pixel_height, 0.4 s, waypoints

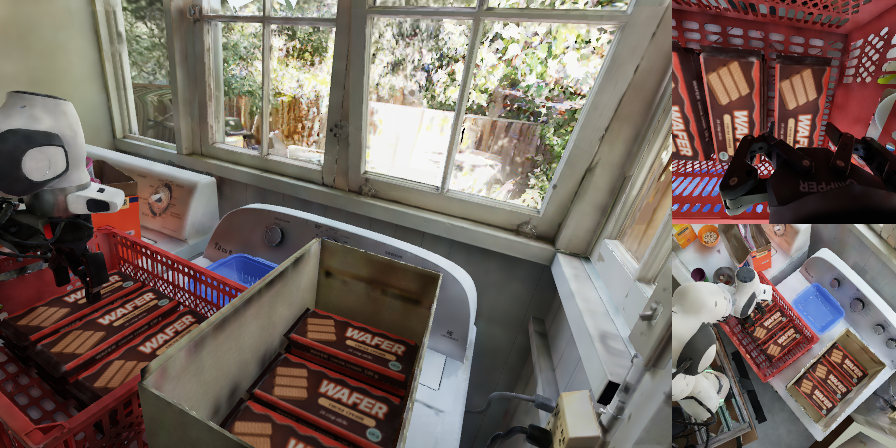R -436 403 514, -2 100 -1, -91 -2 42, 88. Camera 482, 4 38 92, 99 -11 0

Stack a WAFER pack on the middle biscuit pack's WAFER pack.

R086301059500503498501
